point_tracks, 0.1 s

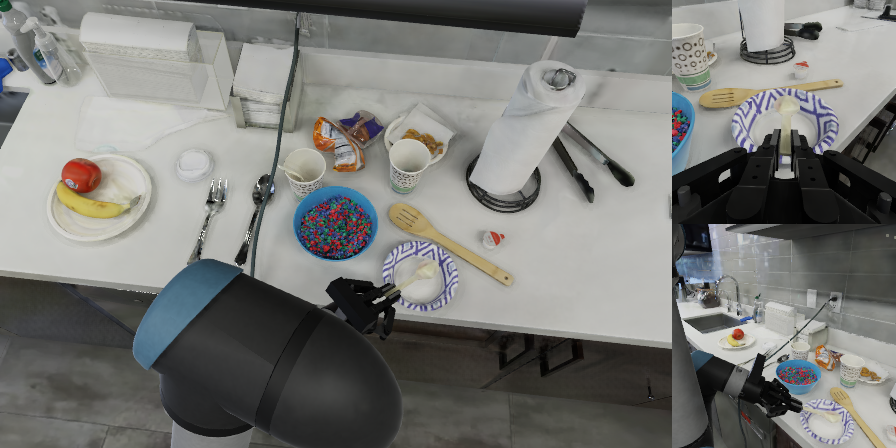R 100 131 908, 70 -28 66, 62 70 -36, 9. Camera 950, 0 -46 -89
0: (345.4, 320.2, 0.829)
1: (384.3, 288.1, 0.913)
2: (394.5, 299.9, 0.902)

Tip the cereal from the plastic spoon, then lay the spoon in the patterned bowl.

0: (345.4, 322.4, 0.846)
1: (385.2, 292.5, 0.929)
2: (392.0, 300.4, 0.921)
